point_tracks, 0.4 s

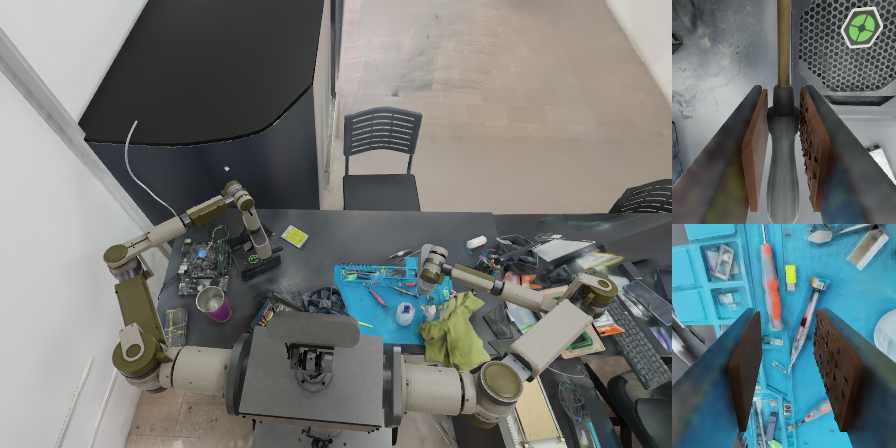R 299 204 1350, 1 41 91, -13 91 -40, 27. L -265 113 1384, 4 59 81, -44 -72 54, 15. Camera 1373, 1 -51 -86
0: (425.8, 270.7, 1.241)
1: (419.2, 274.2, 1.360)
2: (418.7, 286.7, 1.341)
10: (257.8, 236.3, 1.287)
11: (262.9, 250.9, 1.394)
12: (266.1, 258.2, 1.375)

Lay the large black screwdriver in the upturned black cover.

0: (414.8, 279.2, 1.280)
1: (411.9, 282.0, 1.398)
2: (408.1, 293.4, 1.382)
10: (252.4, 237.8, 1.338)
11: (258.4, 253.2, 1.441)
12: (260.2, 257.1, 1.430)
